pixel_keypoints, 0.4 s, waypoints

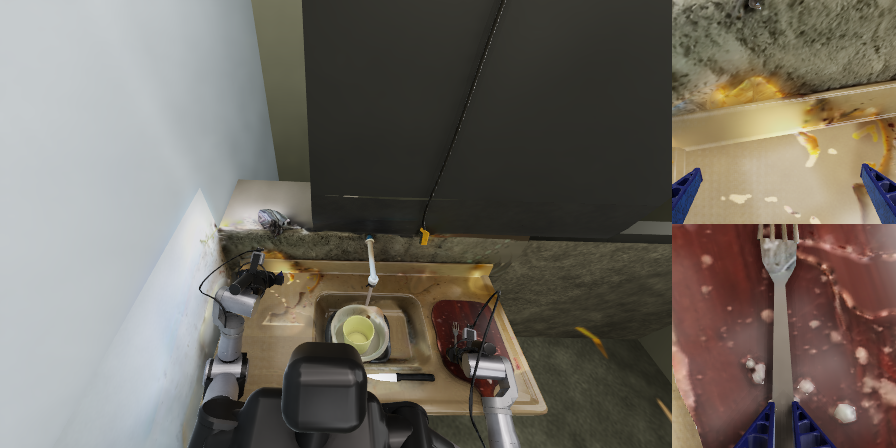R 481 524 1046, 11 28 95, 96 24 -18, 13. L -274 187 1062, 10 -20 97, 99 14 -7, 103. Camera 1138, 3 -68 -73

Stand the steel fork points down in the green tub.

R625691463611684464616688466
